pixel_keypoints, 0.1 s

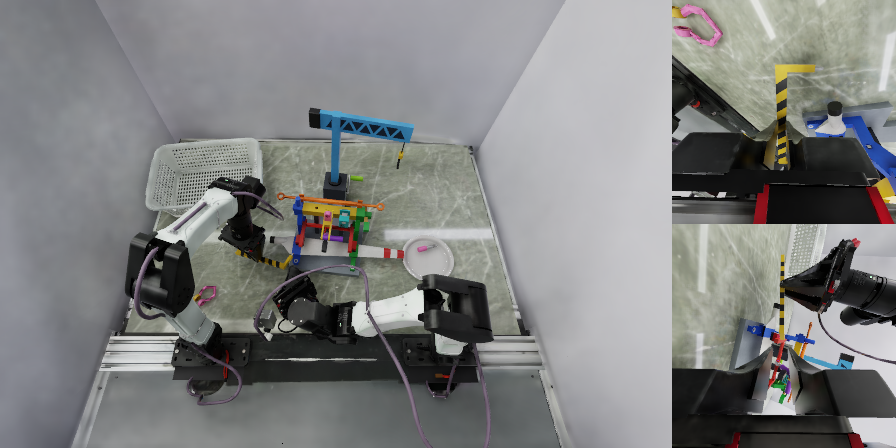R -115 131 868, -63 -43 65, -20 -72 -67, 25. L -226 88 927, -13 58 80, 45 -69 57, 14. Camera 952, 2 -50 -86

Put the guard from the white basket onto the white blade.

R483614498458584501452565495 L417511500423543496418551504
